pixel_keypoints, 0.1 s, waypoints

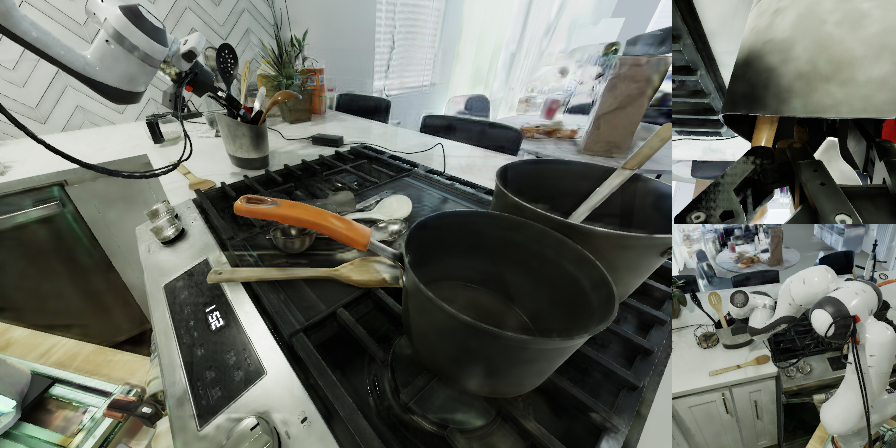R -266 -313 777, 58 36 73, -61 -40 68, 35. Camera 311, -3 -83 -55

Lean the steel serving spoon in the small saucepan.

R381301533420345536414341526
